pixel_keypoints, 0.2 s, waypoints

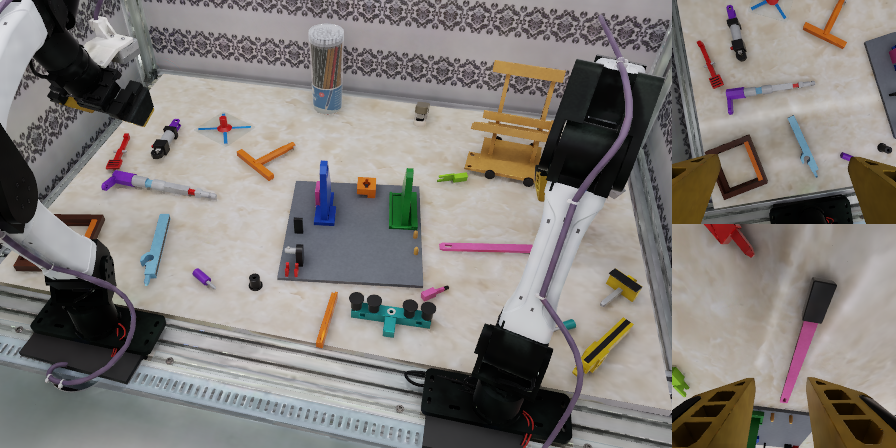R 362 -31 980, -18 70 70, 11 72 -69, 36. L -347 -174 901, 17 37 91, 92 27 -28, 92. Camera 755, -1 -71 -70

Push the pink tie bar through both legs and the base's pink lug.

R766417506716481497725511498 L235263500311346499251322501
